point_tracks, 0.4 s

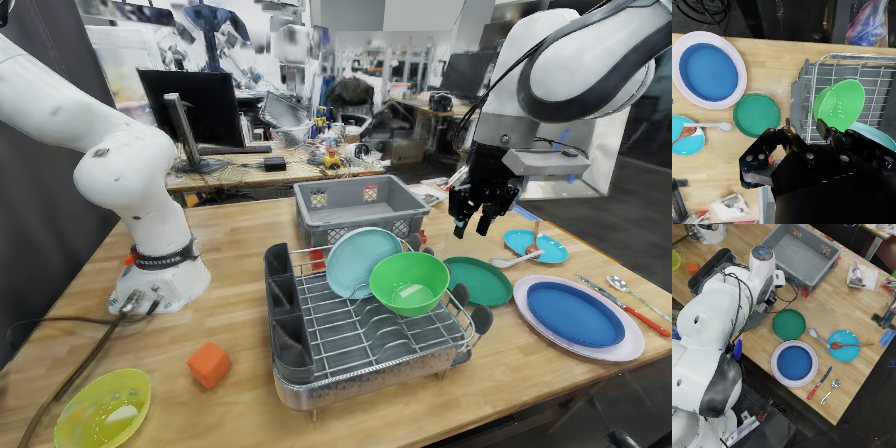R 269 15 536, -7 89 46, -95 8 -29, 51. Camera 528, 2 -84 -54
0: (490.9, 172.7, 0.481)
1: (485.2, 229.8, 0.547)
2: (456.3, 233.0, 0.526)

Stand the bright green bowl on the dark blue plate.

0: (475.8, 165.8, 0.472)
1: (473.7, 226.1, 0.533)
2: (442.7, 228.5, 0.514)
